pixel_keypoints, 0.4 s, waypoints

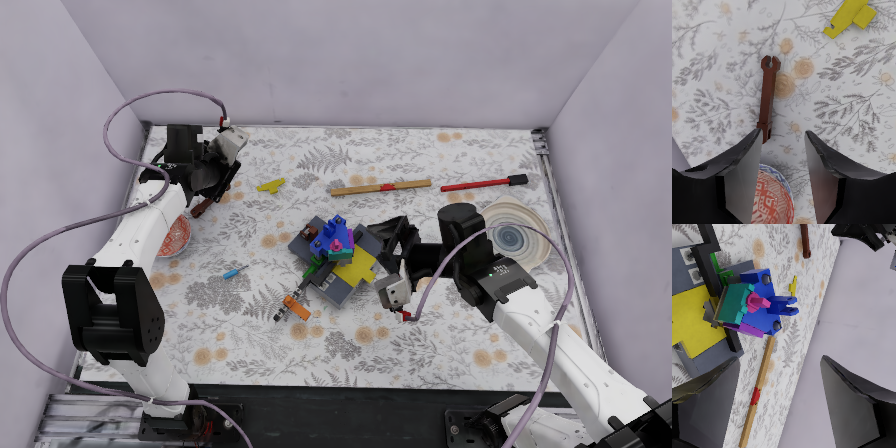R 75 41 752, -85 1 52, -32 -80 -50, 65. L -274 -95 914, 11 -20 97, 83 56 2, 35. Camera 909, 0 -46 -89

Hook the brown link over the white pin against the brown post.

R602534500545556498533507502 L327449581370468560352447578
